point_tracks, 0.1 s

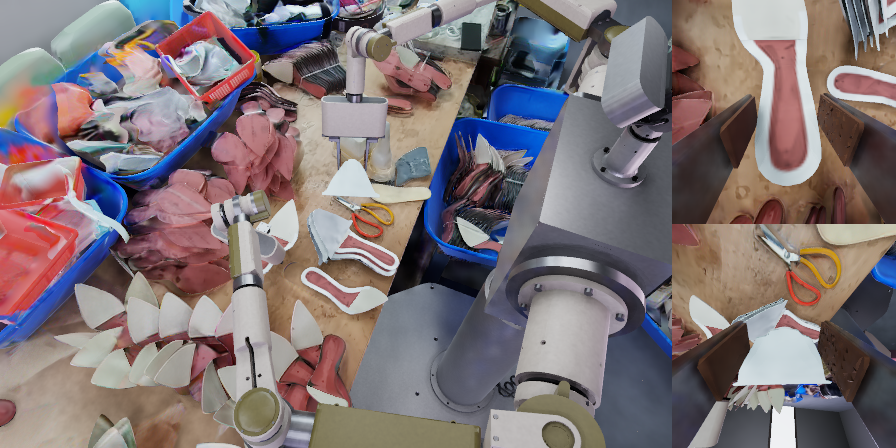R 41 -150 1160, -2 82 57, 100 3 -2, 57. L -172 75 1128, 13 29 95, 91 35 -23, 52. Camera 1073, 0 -58 -81
0: (354.0, 118.8, 1.091)
1: (336.8, 163.9, 1.160)
2: (367.7, 164.8, 1.159)
10: (250.3, 242.0, 1.015)
11: (278.2, 260.2, 1.120)
12: (252.4, 249.3, 1.137)

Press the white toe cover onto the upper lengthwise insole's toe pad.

0: (354.0, 118.8, 1.091)
1: (341.9, 164.1, 1.160)
2: (362.5, 164.6, 1.159)
10: (250.6, 244.1, 1.023)
11: (273.8, 259.7, 1.131)
12: (257.7, 252.9, 1.142)
